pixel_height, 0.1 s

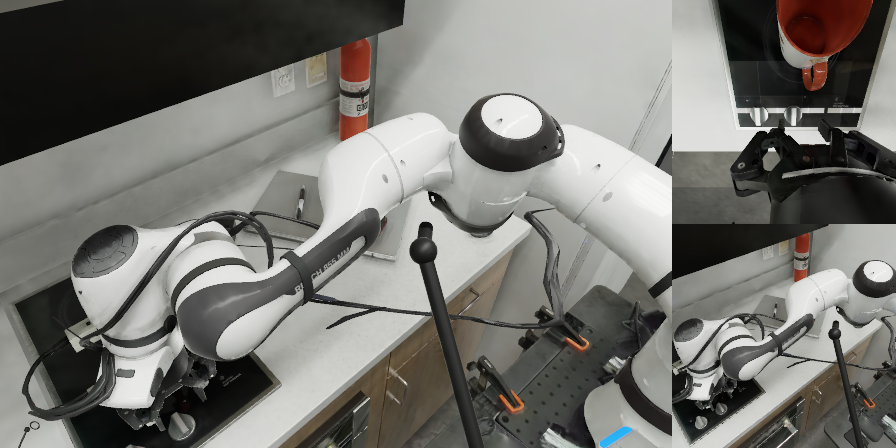R -237 684 337, 0 100 0, 74 0 67, 59. Camera 741, 0 67 74, 100 0 0

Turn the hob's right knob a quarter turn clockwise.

R182408054500500500501
